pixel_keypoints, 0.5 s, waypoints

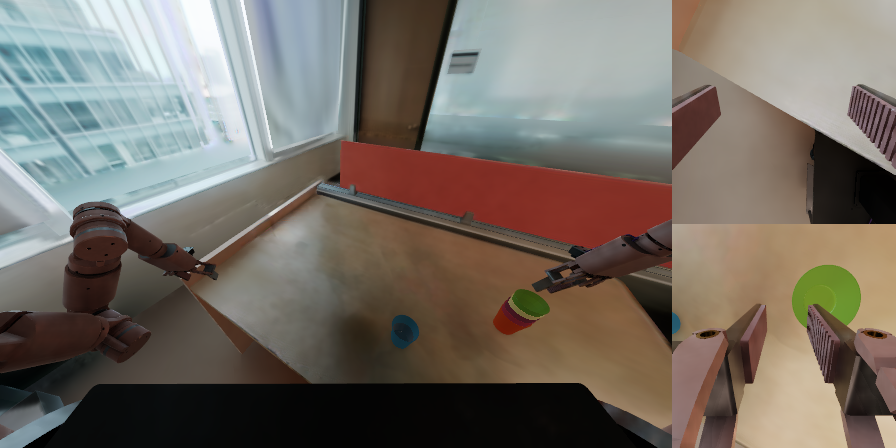R 539 161 481, -13 64 76, 99 12 6, 29. L -435 176 616, 2 58 81, 100 -2 -1, 81. Base. Camera 675, 0 -79 -61

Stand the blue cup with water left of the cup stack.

R666598667633629624653627618 L343557500 B500500500
